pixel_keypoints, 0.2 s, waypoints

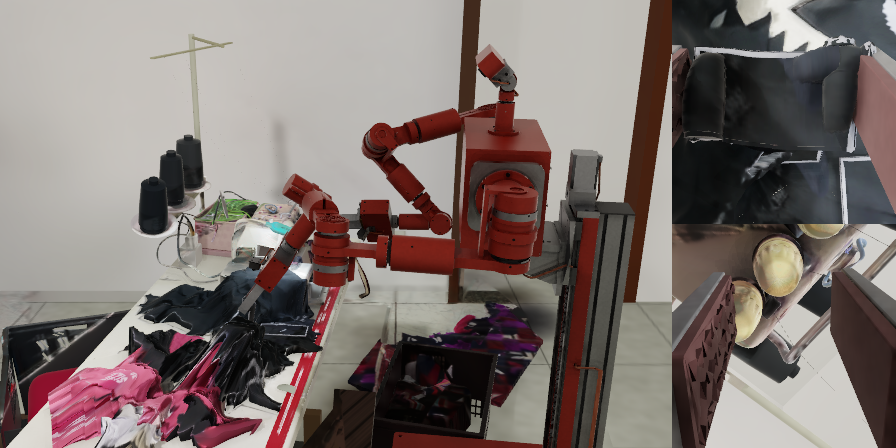R -17 -7 2125, -98 0 18, -16 -48 -87, 29. L -203 180 1795, -58 74 35, 14 -33 93, 46. Camera 904, 0 -94 -34

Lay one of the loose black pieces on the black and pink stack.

R538496500495502498492491502 L423544486398592486391608489
